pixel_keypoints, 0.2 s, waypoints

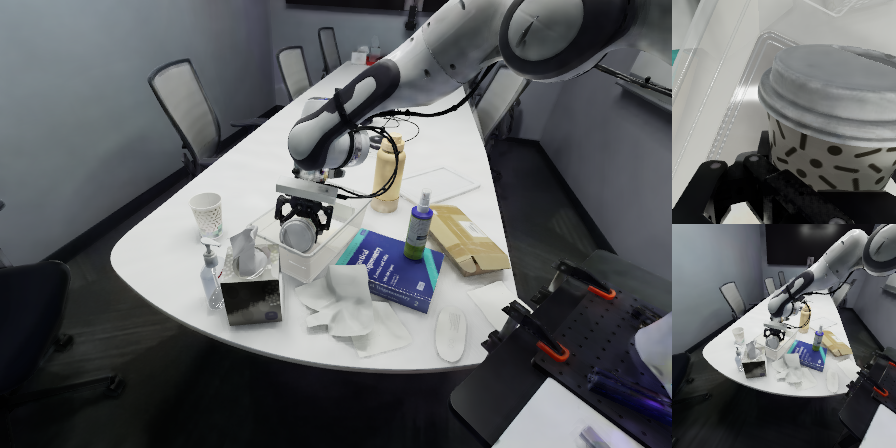R -94 36 854, -19 90 40, -98 -21 1, 78. Camera 597, 4 -81 -58

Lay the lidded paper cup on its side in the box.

R468475510479535534446529521
